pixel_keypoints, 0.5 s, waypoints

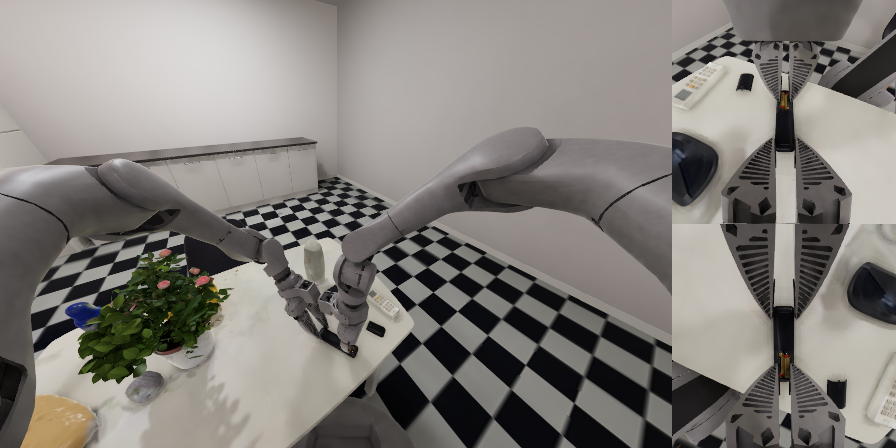R 42 391 604, 1 84 54, 48 -48 74, 18. L -50 367 648, 47 85 24, -47 47 -74, 34. Base. Camera 678, 0 -84 -54

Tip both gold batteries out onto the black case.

R514648496510685502514673491 L468620500482667506489650494 B500500500
